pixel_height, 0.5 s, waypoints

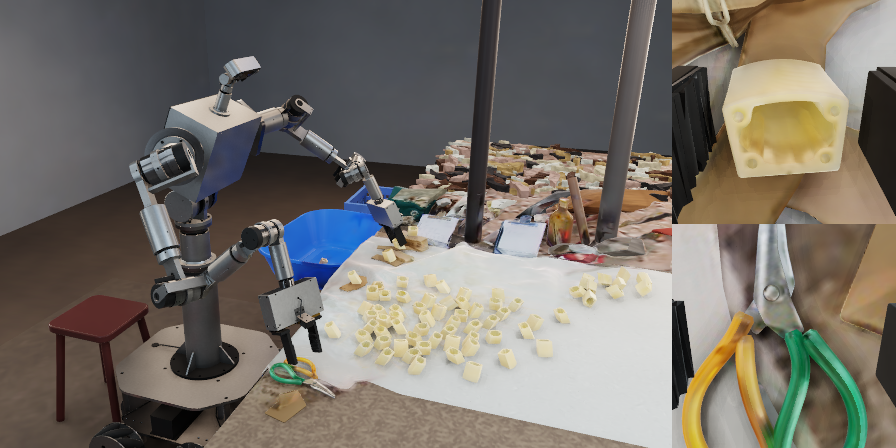R -74 776 1248, 23 94 -25, -72 0 -69, 65. L 223 816 2066, 43 90 5, 42 -15 -90, 51. Camera 858, 0 34 94, 100 0 0

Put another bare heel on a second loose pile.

R304353082500500500501 L390230092500509497499
